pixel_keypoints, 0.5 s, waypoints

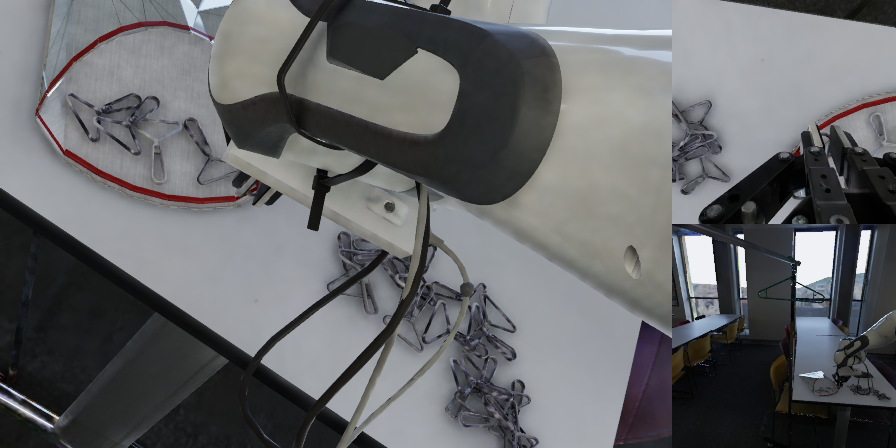R -63 -30 794, -47 41 78, -84 -47 -26, 13. Camera 696, 47 -44 -76

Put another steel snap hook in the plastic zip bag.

R422231544374347541351334542
